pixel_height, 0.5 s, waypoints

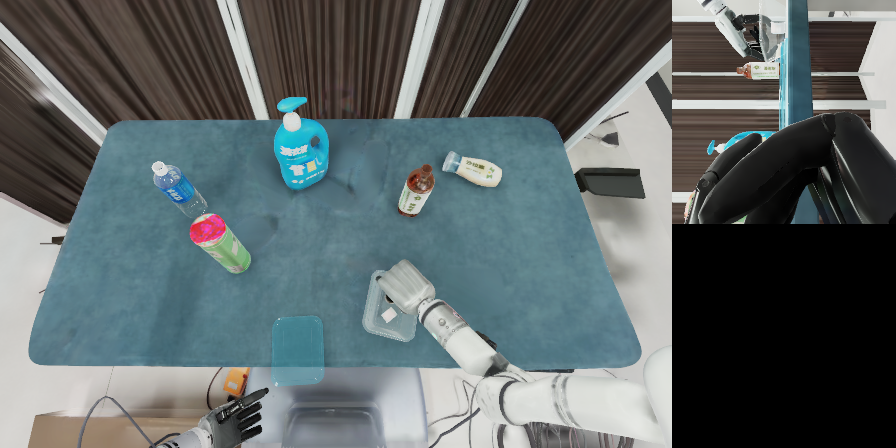R 137 737 140, -28 94 -20, -59 0 81, 36, tips -29 95 121, -47 124 141, -53 91 109, -55 90 77, -78 87 74. L -155 762 -62, 66 -1 75, 1 100 0, 34, tips 10 94 122, 30 124 144, 25 93 80, 41 90 72, 60 84 65. Camera 766, 0 91 41, 100 0 0

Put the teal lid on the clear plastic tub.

R407293099500501499505t500500499i500499500 L264392004500500500497t500500500i500500500m500500500
